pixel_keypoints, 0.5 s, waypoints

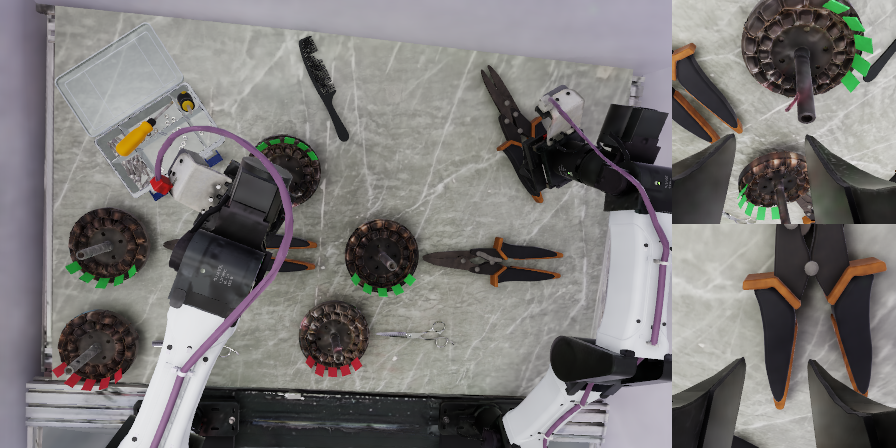R 372 -116 765, -25 -39 89, 86 -51 2, 46. L -105 -26 634, -15 -37 92, 55 -80 -23, 52. Camera 804, 8 11 -99

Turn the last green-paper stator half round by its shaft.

R747437500683420500711396500 L447498513461431513434478509
